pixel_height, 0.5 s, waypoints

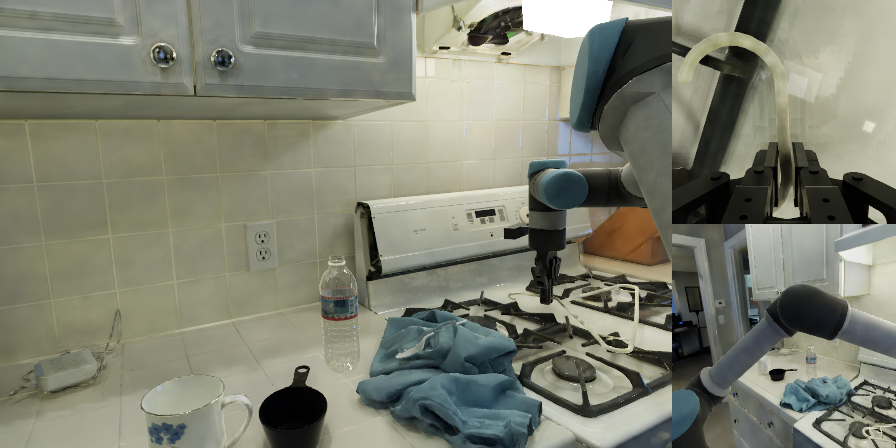R 464 327 925, 2 100 -3, 69 0 72, 8. Camera 359, -1 16 99, 100 4 0

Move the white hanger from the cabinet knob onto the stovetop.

R547297026499500500493
